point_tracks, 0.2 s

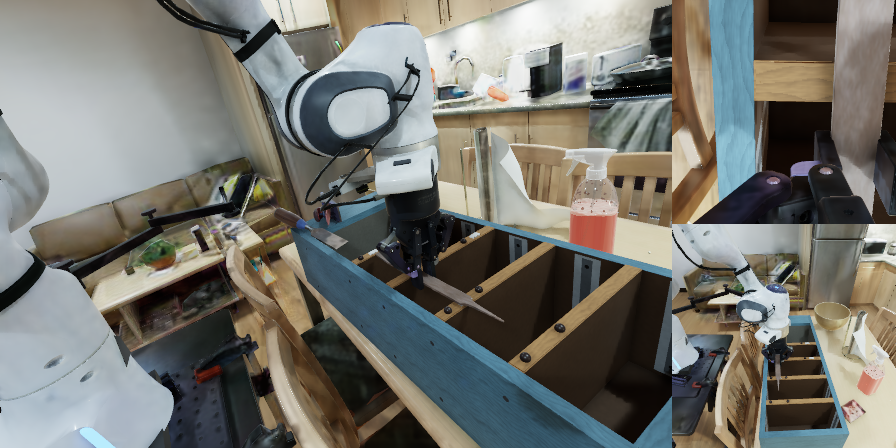R 136 82 511, 23 89 39, 84 -39 38, 22. Camera 483, -24 -89 -39
0: (412.6, 206.8, 0.463)
1: (413.2, 282.7, 0.503)
2: (432.9, 270.8, 0.519)

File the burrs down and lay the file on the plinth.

0: (412.7, 206.9, 0.463)
1: (418.6, 279.8, 0.506)
2: (428.1, 274.1, 0.514)
